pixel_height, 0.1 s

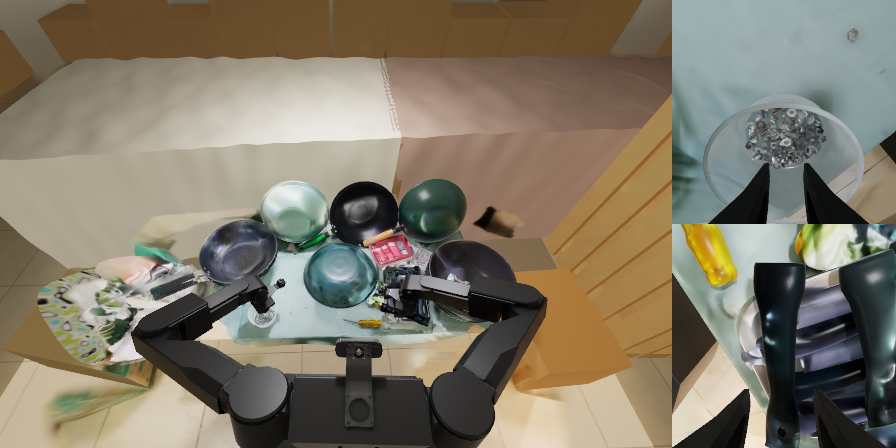R 244 1081 489, 0 100 0, 34 0 94, 42. L -284 1100 501, -1 100 0, 64 1 -77, 22. Camera 1171, -1 77 64, 100 1 0

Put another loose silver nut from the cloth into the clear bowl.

R403308090500500500501 L271305091501501498501
